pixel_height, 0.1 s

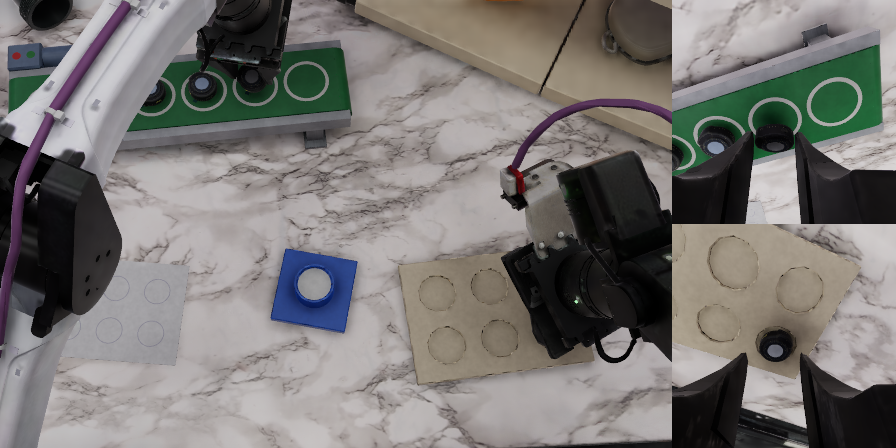R 225 807 209, -17 95 28, 87 1 50, 44. L -76 769 462, 10 95 30, 98 -5 -19, 30. Camera 853, 1 94 35, 100 -1 0

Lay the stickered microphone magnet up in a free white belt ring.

R555317035500500500501 L252067082501500499470
